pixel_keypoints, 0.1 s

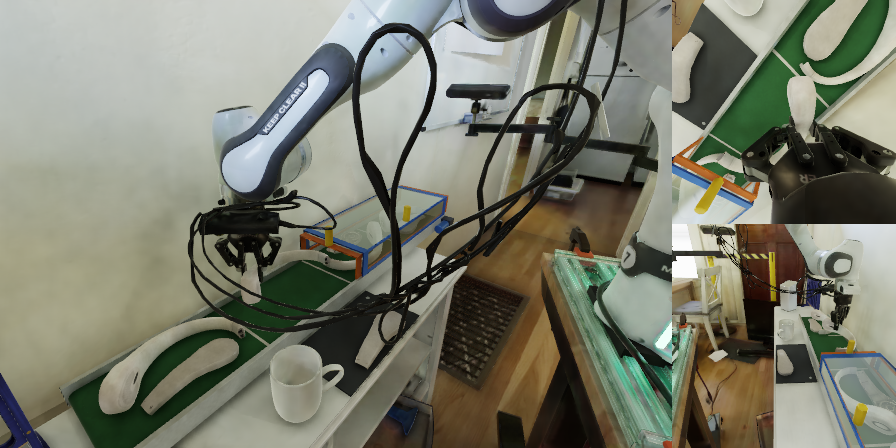R -181 113 714, 0 91 42, -100 2 -6, 29. Camera 514, 0 -91 -42

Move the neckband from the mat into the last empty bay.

R412518526423588522414589525
